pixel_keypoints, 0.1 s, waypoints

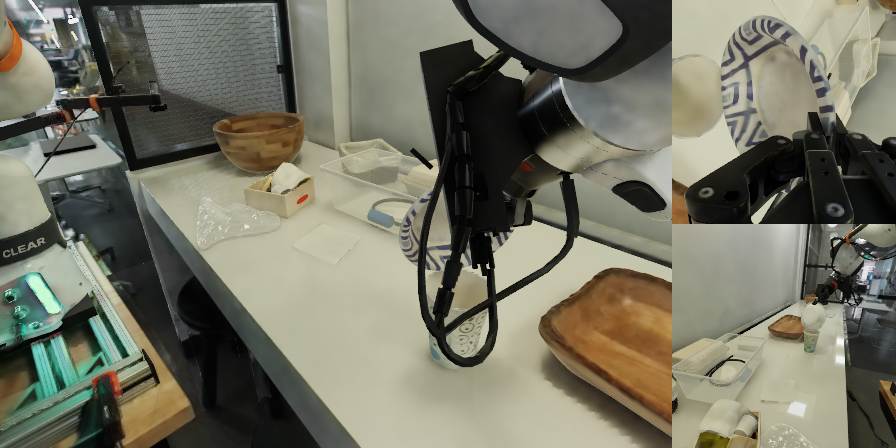R 150 -48 440, -9 17 98, -11 -98 16, 10. Camera 428, -6 -89 -46

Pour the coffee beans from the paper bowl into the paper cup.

R701383483639466485634421488
